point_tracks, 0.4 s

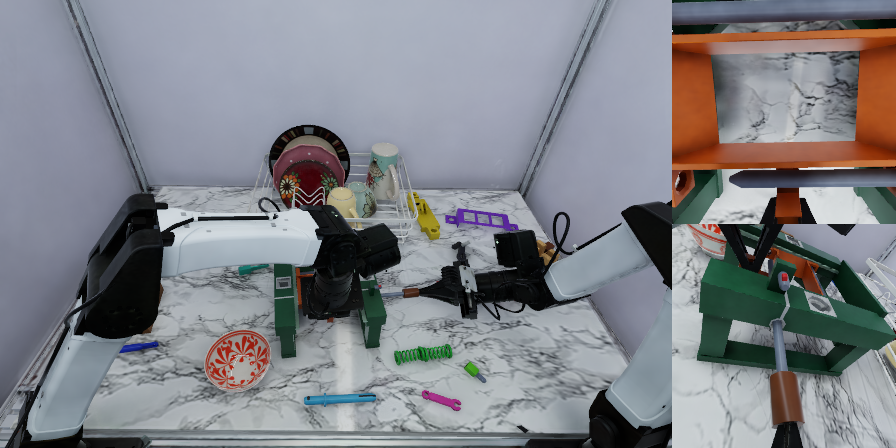R 178 138 724, -94 16 30, 0 -89 45, 0. L -12 164 686, -6 56 83, 99 -7 12, 12. Camera 652, 2 -77 -64
0: (490.6, 287.4, 0.688)
1: (426.5, 298.7, 0.719)
2: (425.3, 288.8, 0.728)
10: (332.7, 284.2, 0.587)
11: (338.0, 310.5, 0.688)
12: (321.1, 312.2, 0.684)

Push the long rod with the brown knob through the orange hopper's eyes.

0: (484.1, 287.9, 0.684)
1: (419.8, 300.1, 0.710)
2: (418.5, 290.0, 0.719)
10: (332.8, 284.1, 0.587)
11: (334.9, 310.8, 0.687)
12: (324.4, 311.9, 0.685)
